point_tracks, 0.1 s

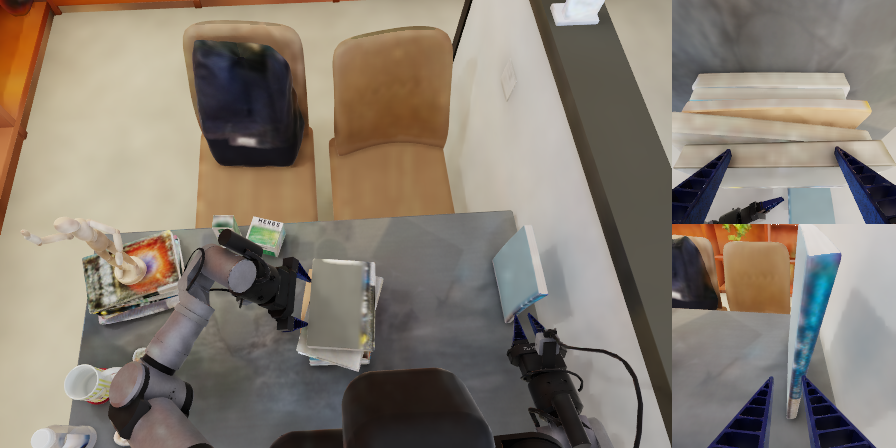R 439 220 1137, -8 -74 67, 99 -14 -3, 29. L -70 186 1159, 50 38 78, 4 -91 41, 103. Camera 1268, 0 -41 -91
0: (542.0, 365.5, 1.057)
1: (512.7, 319.1, 1.137)
2: (533.8, 316.3, 1.136)
10: (277.1, 288.3, 1.065)
11: (308.5, 277.3, 1.184)
12: (305.0, 327.7, 1.133)

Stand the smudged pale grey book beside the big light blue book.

0: (528.0, 372.4, 1.063)
1: (497.6, 325.1, 1.137)
2: (519.1, 319.8, 1.131)
10: (287.9, 288.1, 1.064)
11: (319.2, 277.8, 1.182)
12: (313.9, 328.3, 1.132)
